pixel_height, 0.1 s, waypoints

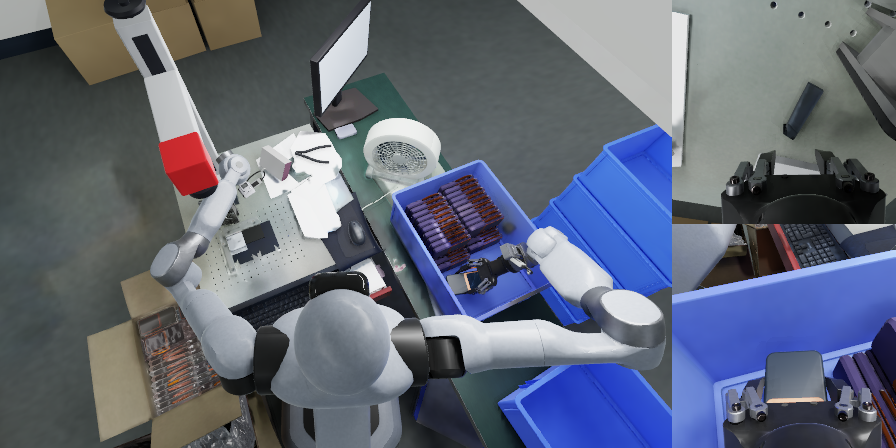R 397 1145 378, -61 79 -10, -15 1 99, 69. L -428 1174 788, -34 86 37, -73 0 -68, 45. Camera 1214, -1 89 46, 100 1 0

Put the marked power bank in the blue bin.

R460284065500500502459 L230186040501500500499
